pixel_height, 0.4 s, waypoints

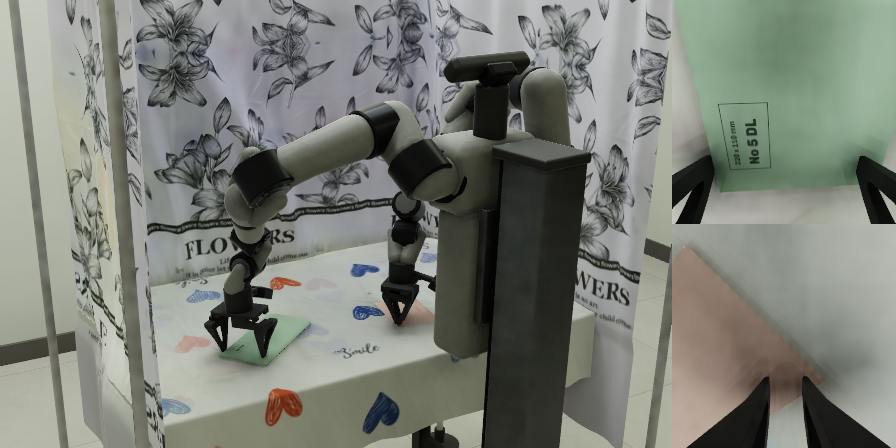R 142 811 1769, -1 100 -1, -35 -1 -94, 21. L -189 806 1606, 6 100 -2, 92 -6 -40, 89. Camera 824, 0 32 95, 100 0 0

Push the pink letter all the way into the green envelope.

R401319008501500499501 L246353011499500499500
